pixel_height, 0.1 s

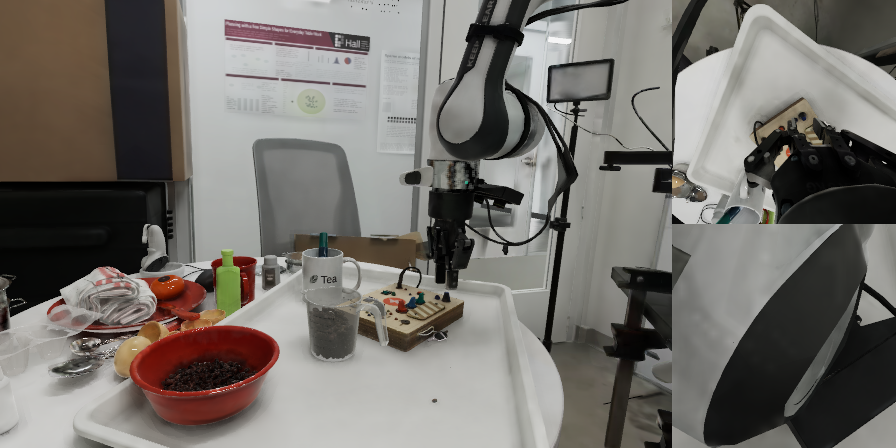R 202 218 693, 1 100 0, 21 0 -98, 31. Camera 293, 0 17 99, 100 -2 0

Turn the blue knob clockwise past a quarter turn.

R447287063500501500501
